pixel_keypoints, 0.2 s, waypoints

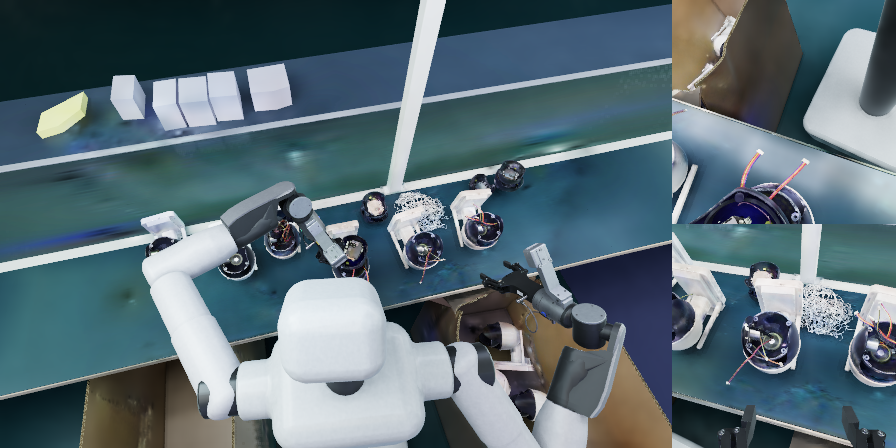R 421 125 1014, -38 -31 87, 89 -38 25, 70. L 9 109 1127, 43 62 66, -79 61 -6, 9. Camera 1223, -1 -53 -85

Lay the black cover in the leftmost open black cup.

L486517505500558505506552505
